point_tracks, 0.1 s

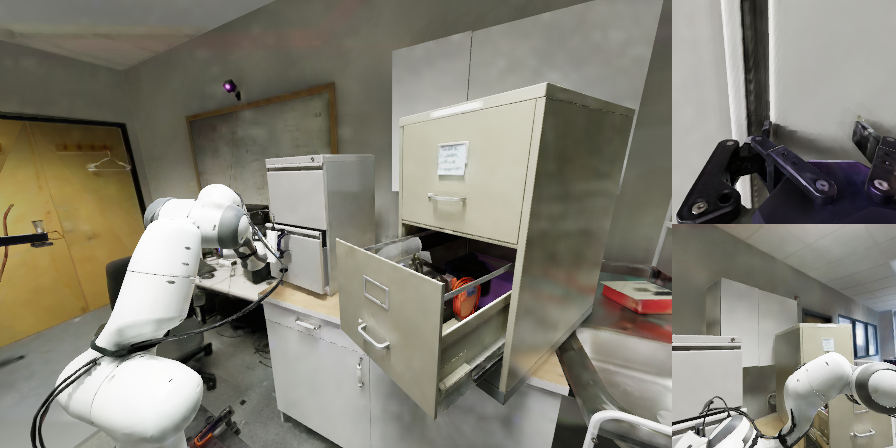R -228 92 1217, 66 -3 75, -7 99 10, 81. Camera 638, -5 -97 -24
0: (269.4, 244.7, 1.127)
1: (290.7, 232.4, 1.212)
2: (289.6, 252.4, 1.222)

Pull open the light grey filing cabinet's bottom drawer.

0: (255.2, 258.1, 1.070)
1: (278.7, 245.5, 1.159)
2: (276.9, 266.3, 1.165)
